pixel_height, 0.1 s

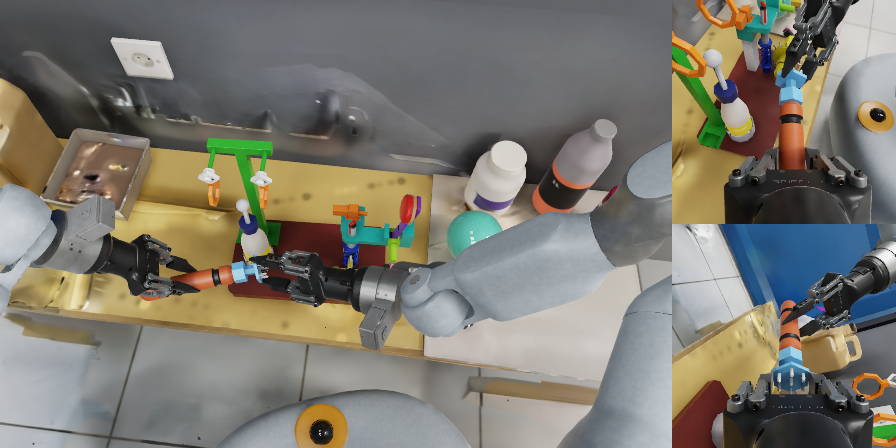R -127 803 333, -92 27 28, -15 -91 39, 42. L -232 808 316, 56 83 7, 19 -4 -98, 32. Camera 991, 0 89 46, 100 0 0

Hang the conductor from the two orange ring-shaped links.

R257271188500499501458 L196281185500501499468
